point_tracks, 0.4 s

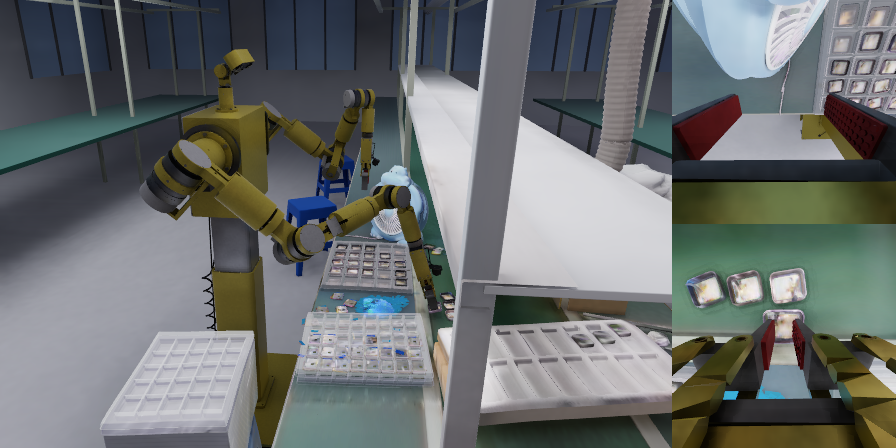R 286 233 1469, 32 88 35, -8 39 -92, 20. L 116 -148 1990, -2 94 34, -12 34 -93, 83. Camera 761, 0 -94 -34
0: (422.5, 268.4, 1.427)
1: (432.3, 299.5, 1.487)
2: (433.7, 306.7, 1.450)
10: (366.4, 157.3, 1.948)
11: (364.4, 190.4, 1.941)
12: (366.0, 183.5, 2.038)

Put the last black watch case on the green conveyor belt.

0: (439.6, 278.3, 1.371)
1: (451.8, 309.8, 1.430)
2: (454.7, 318.6, 1.384)
10: (366.5, 157.3, 1.948)
11: (364.4, 190.4, 1.941)
12: (366.0, 183.5, 2.038)
